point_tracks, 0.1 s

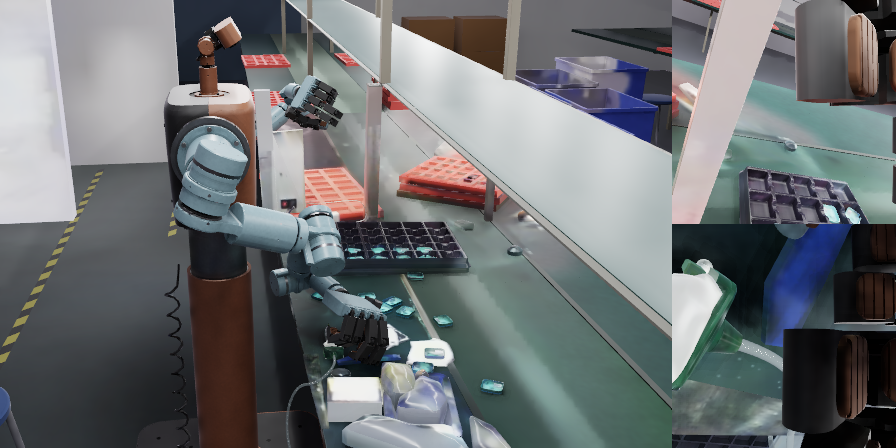R 59 289 1642, -18 98 12, -8 -14 99, 14, tips -67 -79 101, -74 -110 110, -46 -106 100, -14 -81 62, 5 -92 53. L -16 -307 2316, 77 55 32, 46 -13 -88, 59, tips -74 72 109, -83 142 115, -60 152 113, -12 83 61, 8 92 53. Camera 853, 0 -94 -34
0: (374.2, 305.5, 1.627)
1: (364.6, 362.2, 1.625)
2: (362.8, 357.2, 1.659)
3: (-0.067, -0.079, 0.101)
4: (-0.074, -0.110, 0.110)
5: (-0.046, -0.106, 0.100)
6: (-0.014, -0.081, 0.062)
7: (0.005, -0.092, 0.053)
10: (299.4, 97.9, 2.278)
11: (336.7, 118.6, 2.281)
12: (324.9, 125.1, 2.351)
13: (-0.074, 0.072, 0.109)
14: (-0.083, 0.142, 0.115)
15: (-0.060, 0.152, 0.113)
16: (-0.012, 0.083, 0.061)
17: (0.008, 0.092, 0.053)

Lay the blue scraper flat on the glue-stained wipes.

0: (375.8, 288.3, 1.613)
1: (366.3, 345.3, 1.613)
2: (364.5, 340.9, 1.644)
4: (-0.074, -0.111, 0.111)
5: (-0.045, -0.106, 0.100)
10: (299.3, 97.9, 2.278)
11: (336.8, 118.6, 2.280)
12: (324.8, 125.2, 2.351)
13: (-0.074, 0.073, 0.109)
14: (-0.083, 0.141, 0.115)
